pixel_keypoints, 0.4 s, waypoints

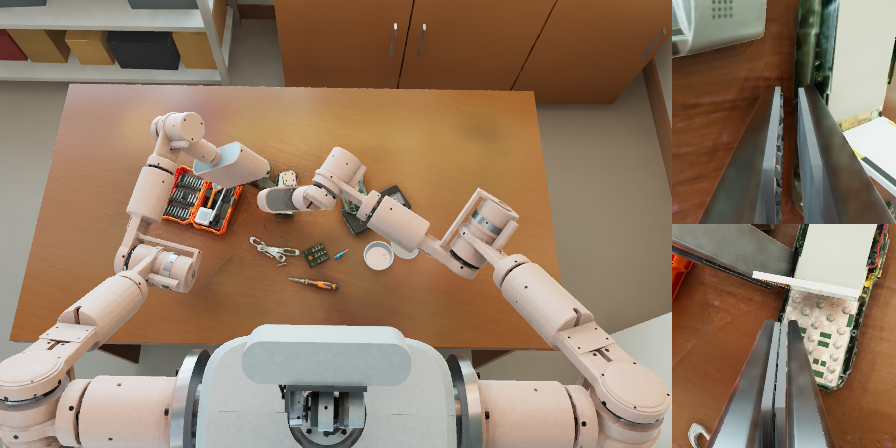R -129 -59 1284, -31 -4 95, 95 -8 31, 0. L -167 -90 1354, 57 32 75, 82 -18 -55, 5. Camera 1246, 1 -37 -93

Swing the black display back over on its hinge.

R458463500442464500450463500 L401422500438449501432451498
